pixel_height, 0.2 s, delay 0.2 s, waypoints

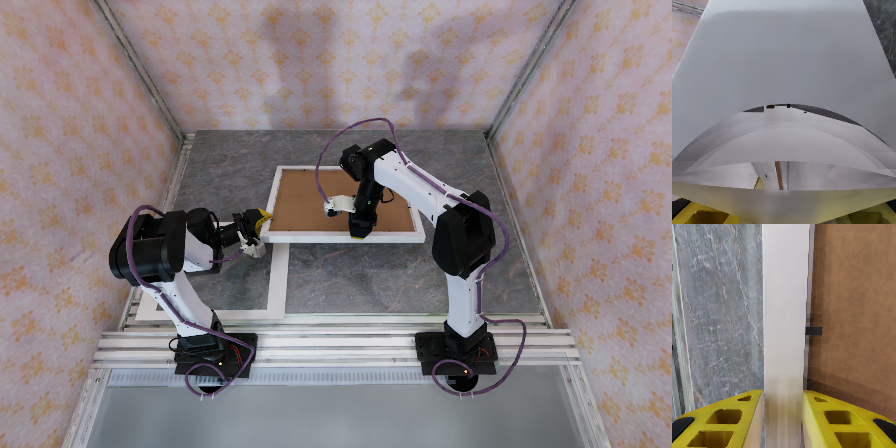R 53 723 382, -21 93 -29, 0 30 95, 17. L -192 761 441, 86 14 49, 1 96 -29, 25. Camera 852, 0 87 49, 100 0 0

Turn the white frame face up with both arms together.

R355232129500499500529 L268220092500500500476
